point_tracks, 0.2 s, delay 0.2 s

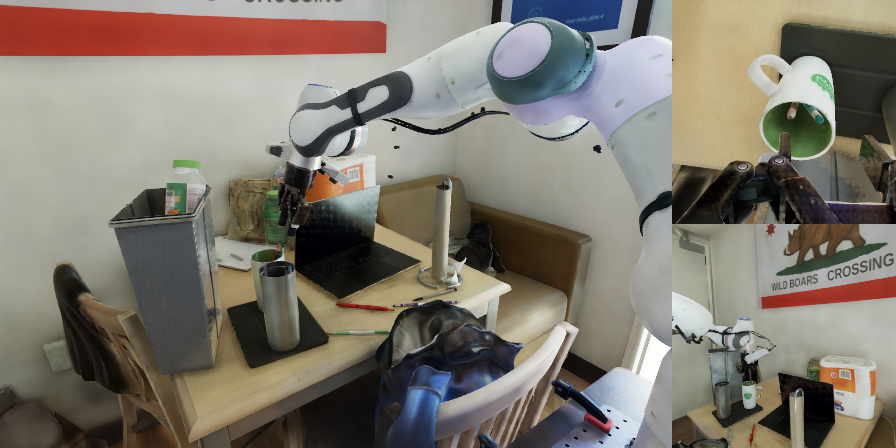R -122 8 957, -26 89 36, 48 45 -76, 54. Camera 586, -3 -93 -36
0: (298.0, 182.4, 0.914)
1: (281.5, 220.8, 0.985)
2: (292.7, 234.4, 0.929)

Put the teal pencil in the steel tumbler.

0: (300.1, 181.9, 0.934)
1: (281.2, 220.0, 1.000)
2: (292.9, 232.7, 0.944)
